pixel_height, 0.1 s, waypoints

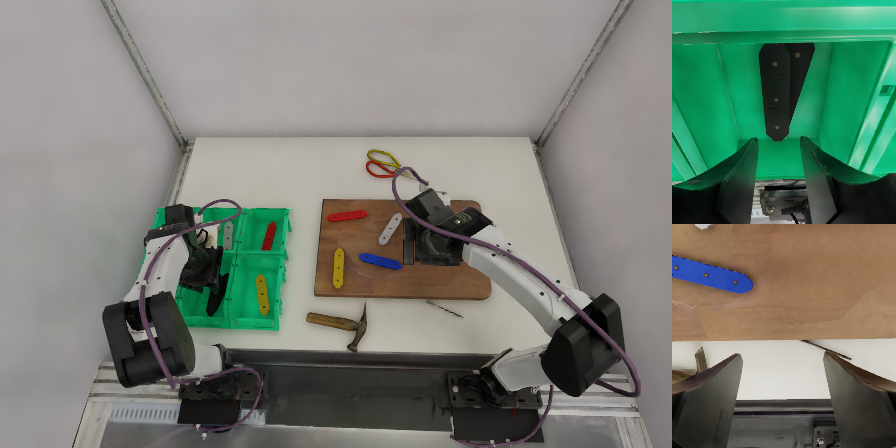R 180 826 406, 1 90 43, 100 1 -4, 70. L -342 905 377, 0 99 17, 100 0 -4, 36. Camera 975, -3 85 52, 100 3 0

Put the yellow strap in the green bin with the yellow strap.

R439258148497499498499 L206278120500499499502
